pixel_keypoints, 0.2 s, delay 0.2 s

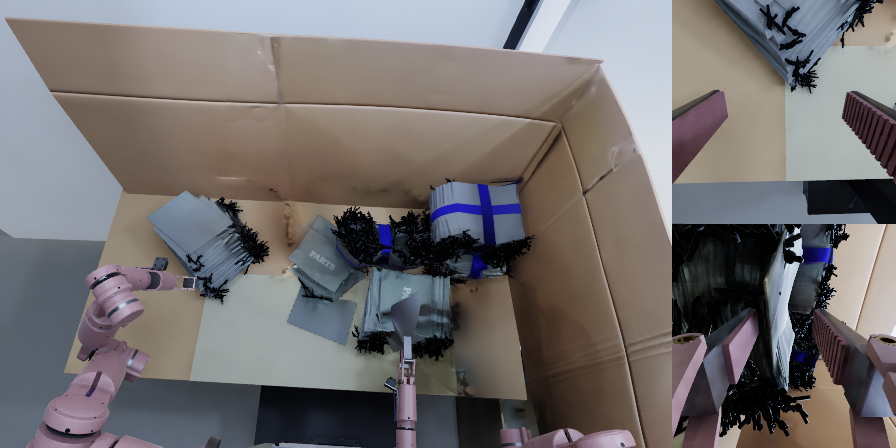R 187 321 1119, 8 -87 48, 1 -48 -88, 41. L -408 150 1072, 3 17 99, 100 6 -4, 81. Camera 1264, 1 -44 -90

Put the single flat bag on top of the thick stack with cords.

R569759494567691498571683491 L321585500
